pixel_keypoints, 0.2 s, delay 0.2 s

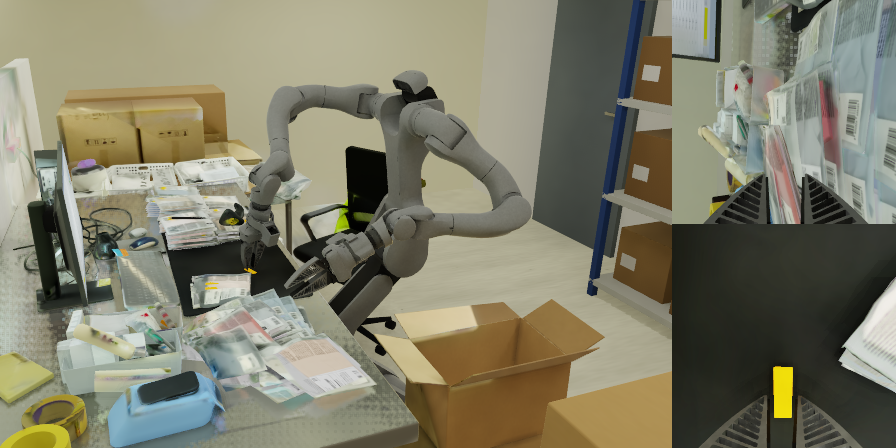R -287 135 1998, -22 80 56, -74 24 -63, 19. L -114 172 1586, -85 52 -14, 39 77 50, 25. Base. Camera 841, 0 -94 -34

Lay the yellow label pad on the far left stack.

R420520501421559502409565499 L495561500462607501452585499 B500500500
